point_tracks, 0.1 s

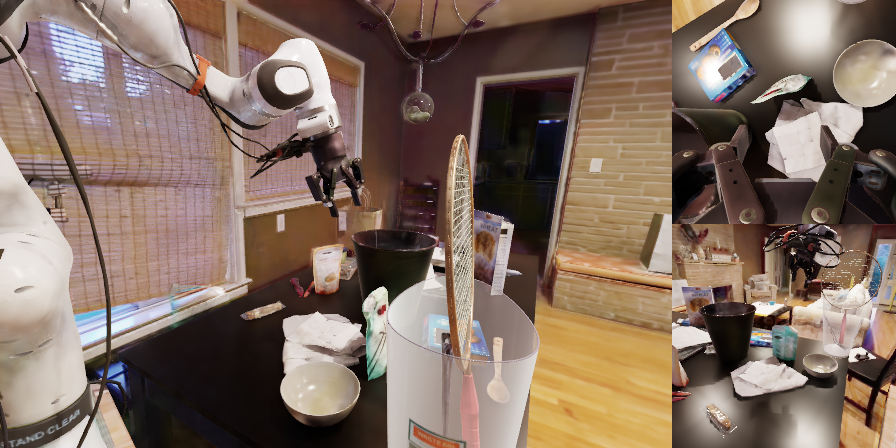R 23 -35 733, 29 92 25, -76 39 -53, 66. Camera 531, 2 -98 -20
0: (330.5, 156.0, 0.703)
1: (360.3, 201.7, 0.756)
2: (331.8, 215.6, 0.710)

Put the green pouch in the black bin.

0: (323.9, 170.1, 0.736)
1: (353.2, 212.2, 0.791)
2: (328.0, 226.8, 0.739)
